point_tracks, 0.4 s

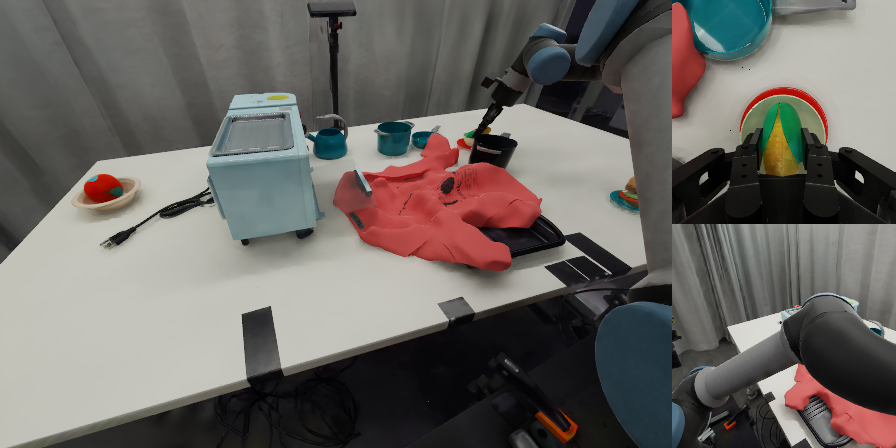R 486 -315 924, -24 62 75, 57 -53 63, 32. Camera 407, -4 -78 -63
0: (504.5, 97.1, 0.834)
1: (477.6, 133.7, 0.908)
2: (481.2, 128.8, 0.940)

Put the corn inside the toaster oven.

0: (511.4, 82.2, 0.803)
1: (483.9, 119.9, 0.886)
2: (485.3, 118.2, 0.899)
